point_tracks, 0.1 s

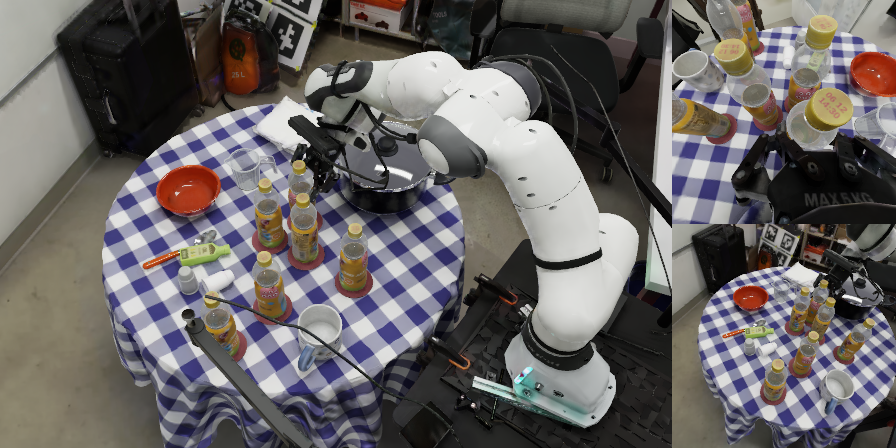R -85 -77 1515, -50 79 35, -64 -61 47, 59. Camera 1276, 0 -61 -79
0: (324.9, 150.6, 1.473)
1: (310.8, 201.8, 1.497)
2: (290.7, 182.6, 1.534)

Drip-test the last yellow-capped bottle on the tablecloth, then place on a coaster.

0: (325.1, 150.4, 1.473)
1: (305.7, 196.7, 1.506)
2: (295.9, 187.3, 1.524)
